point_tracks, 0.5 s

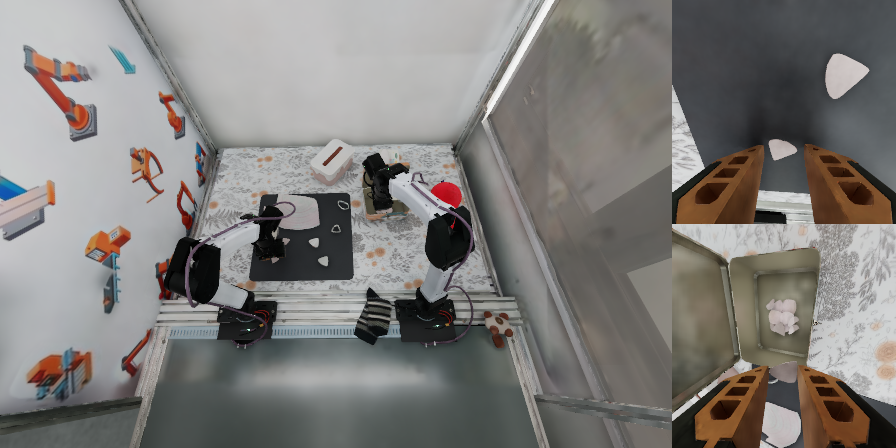R 166 -86 980, 11 17 98, 12 98 -18, 26. L -233 122 1002, 2 48 88, 99 -13 5, 38. Camera 954, -2 -48 -88
0: (382.9, 191.4, 0.863)
1: (379.8, 194.9, 0.985)
2: (381.6, 206.8, 0.976)
10: (266.6, 243.0, 0.897)
11: (282.1, 255.3, 1.004)
12: (266.7, 257.4, 1.001)

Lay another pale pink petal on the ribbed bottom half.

0: (379.6, 190.8, 0.938)
1: (377.4, 194.9, 1.059)
2: (378.9, 205.3, 1.051)
10: (267.3, 245.6, 0.900)
11: (282.4, 256.6, 1.008)
12: (267.3, 260.5, 1.001)
